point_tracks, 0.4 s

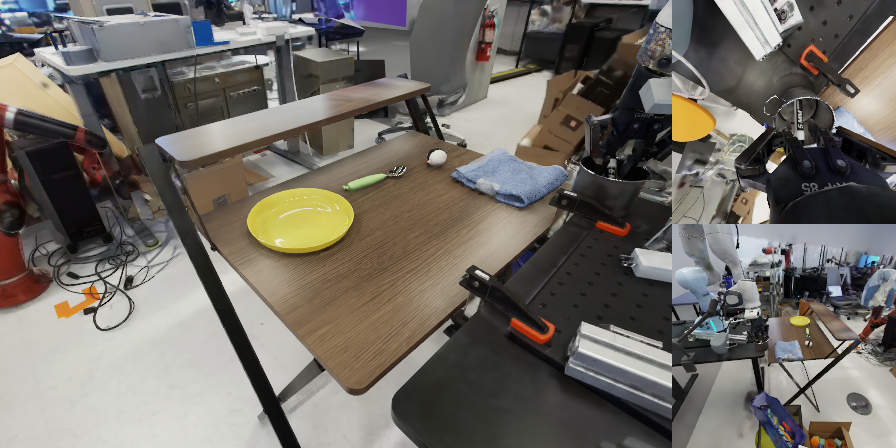R 449 -86 587, 5 72 69, -98 -9 16, 35. Camera 376, -3 -81 -58
0: (654.1, 100.2, 0.504)
1: (631.2, 172.0, 0.583)
2: (594.0, 169.7, 0.591)

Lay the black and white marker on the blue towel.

0: (652.3, 101.6, 0.507)
1: (630.4, 172.6, 0.586)
2: (593.2, 170.6, 0.595)
